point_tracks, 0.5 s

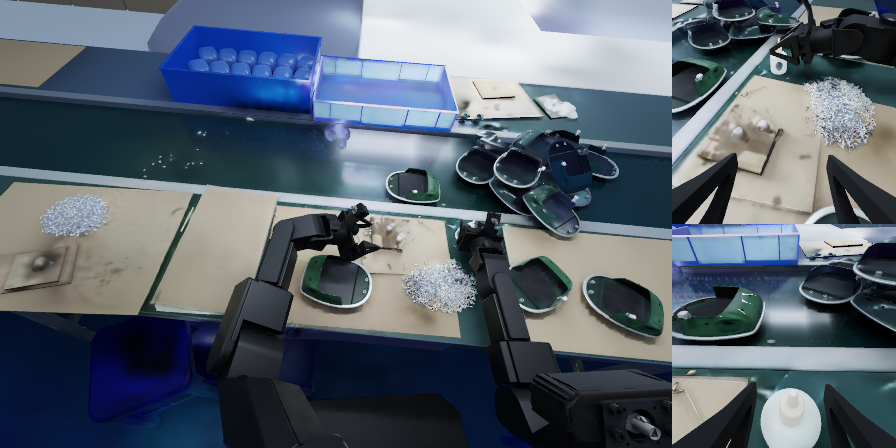R 401 1 888, 7 -61 79, 99 11 0, 49. L 92 32 772, 87 9 49, 23 81 -55, 69. Camera 775, 5 -57 -82
0: (484.0, 251.8, 0.793)
1: (459.3, 223.1, 0.888)
2: (482.4, 225.6, 0.888)
10: (330.9, 232.9, 0.713)
11: (376.7, 251.2, 0.748)
12: (366.6, 222.5, 0.796)

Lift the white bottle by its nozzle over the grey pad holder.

0: (484.1, 251.2, 0.793)
1: (466.1, 223.2, 0.888)
2: (475.8, 224.2, 0.887)
10: (330.9, 232.9, 0.713)
11: (376.7, 251.4, 0.747)
12: (366.5, 222.4, 0.797)
